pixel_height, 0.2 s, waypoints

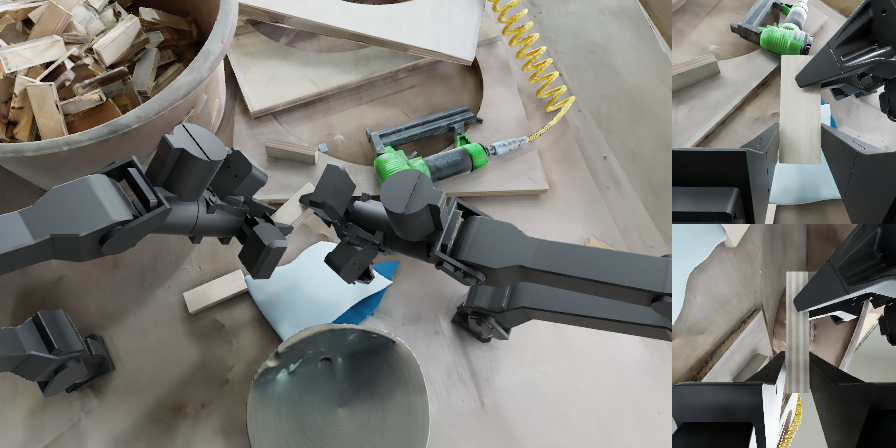R -26 562 268, -82 38 43, -39 -92 6, 14. L -72 568 244, 67 70 24, 57 -29 -77, 30. Camera 715, 2 92 39, 100 -2 0

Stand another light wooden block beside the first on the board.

R311204153500500500489 L278221147500500500491
